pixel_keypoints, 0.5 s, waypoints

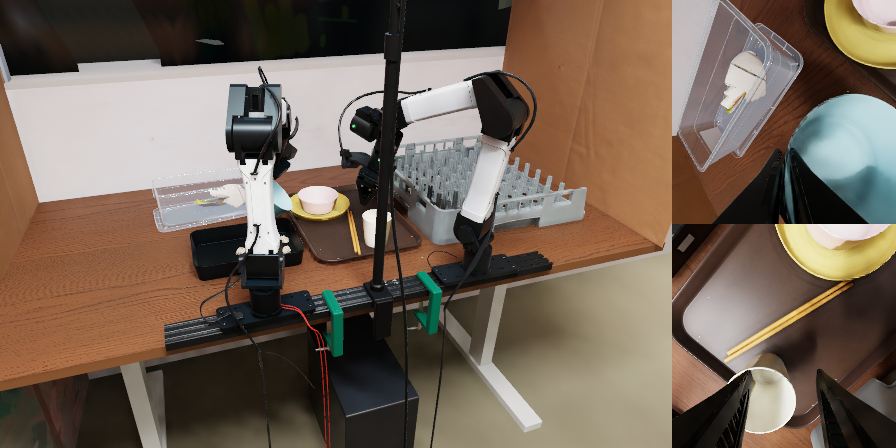R 84 -71 1287, -25 76 60, 45 -46 77, 50. L -197 -120 1313, -33 51 79, 77 63 -9, 6. Camera 688, 0 -87 -49

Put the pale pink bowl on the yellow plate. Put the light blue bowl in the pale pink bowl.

R553400481531466481544448486 L441377539446423540440420541
